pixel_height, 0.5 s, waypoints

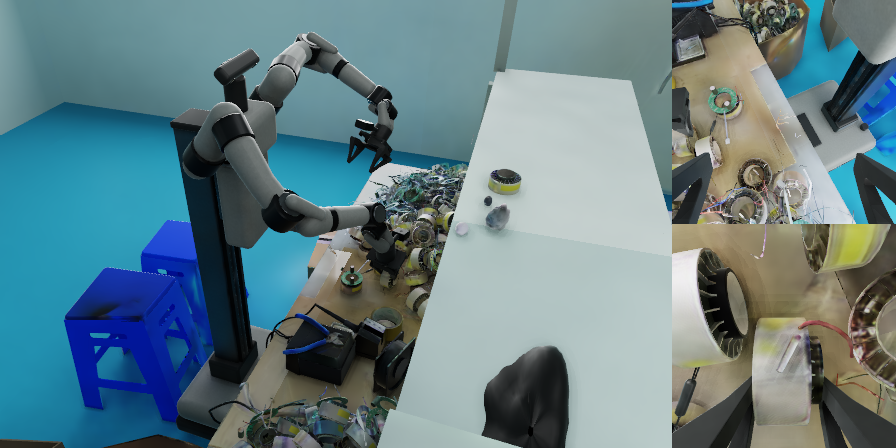R 158 1044 1260, 15 96 22, 83 -1 -56, 38. L 76 792 1479, -54 65 -53, -70 1 71, 89. Camera 1097, 0 57 83, 100 0 0

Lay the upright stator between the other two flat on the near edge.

R388268083500500501488 L361164305500500500500
